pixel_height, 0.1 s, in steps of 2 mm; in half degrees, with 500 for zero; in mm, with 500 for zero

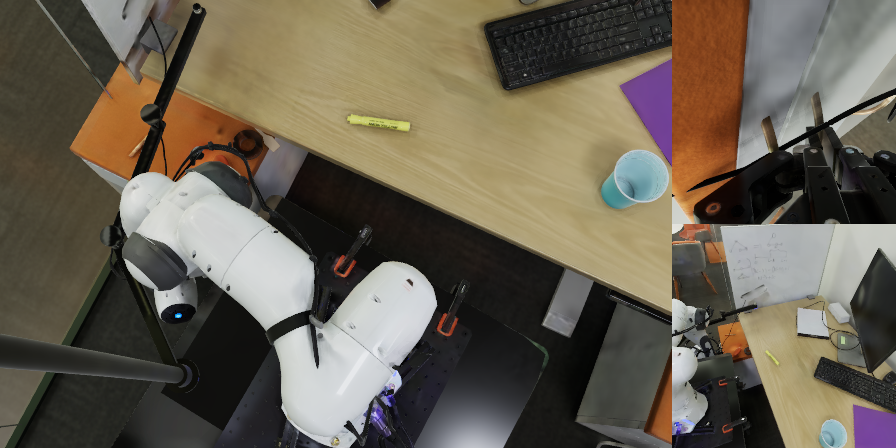R -397 1711 409, -24 61 75, -10 76 -64, 9. Camera 2156, 0 98 22, 100 0 0

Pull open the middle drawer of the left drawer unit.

R161224221494499505491
